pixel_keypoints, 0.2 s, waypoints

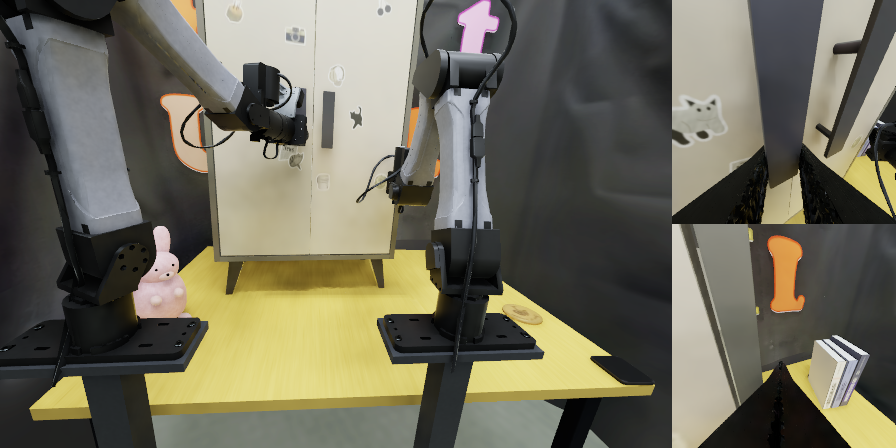R 222 -134 822, 32 -25 91, 95 13 -29, 0. L -93 -235 699, 31 -16 94, 95 12 -29, 29. Camera 447, 5 -96 -26

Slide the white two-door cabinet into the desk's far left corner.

R551439502550431503557432504 L421351507449363515442363501
